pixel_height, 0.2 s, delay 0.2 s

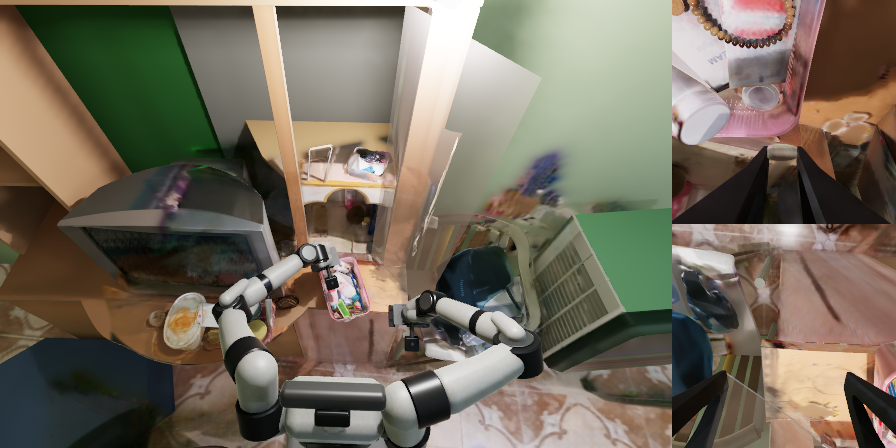R 215 1206 423, 0 99 15, -100 -1 3, 79. L -69 1223 642, -14 95 27, -94 -4 -33, 19. Camera 1325, -1 83 56, 100 1 0

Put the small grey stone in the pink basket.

R405320119500500500501 L327266089497507494487
